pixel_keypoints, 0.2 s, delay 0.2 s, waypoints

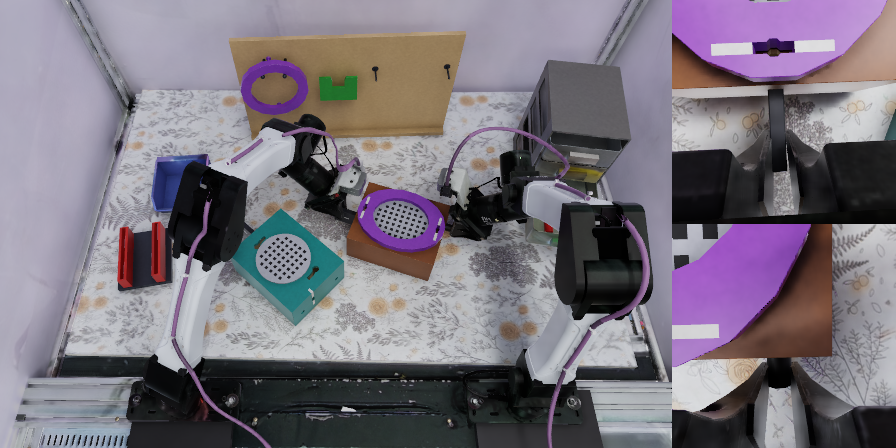R 251 10 1066, -63 15 76, 36 -81 46, 16. L 14 -24 1081, 71 55 44, -35 82 -46, 10. Camera 972, -2 -50 -87

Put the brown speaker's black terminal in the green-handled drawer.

R678501493625521497630503494 L466434500506489502509478497
